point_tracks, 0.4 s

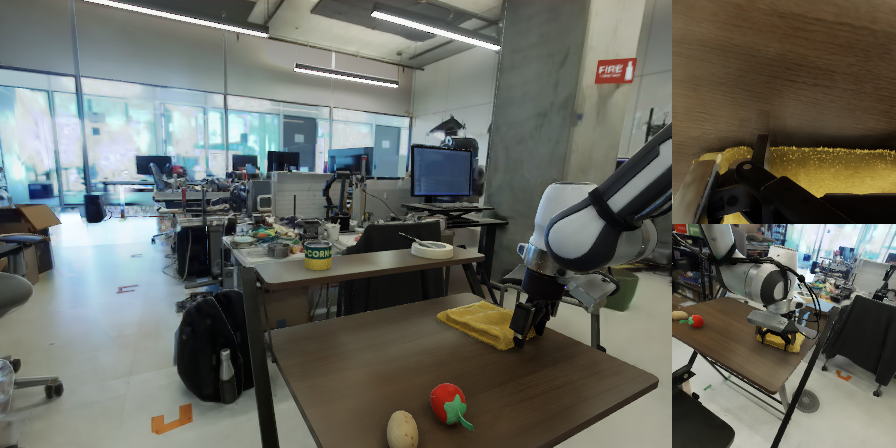R 417 253 711, -8 96 28, -81 10 -58, 89. Camera 366, 3 -98 -17
0: (541.8, 290.9, 0.677)
1: (538.8, 333.0, 0.742)
2: (515.4, 348.5, 0.679)

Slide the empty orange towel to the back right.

0: (547.7, 269.4, 0.656)
1: (544.5, 316.3, 0.718)
2: (520.5, 329.0, 0.655)
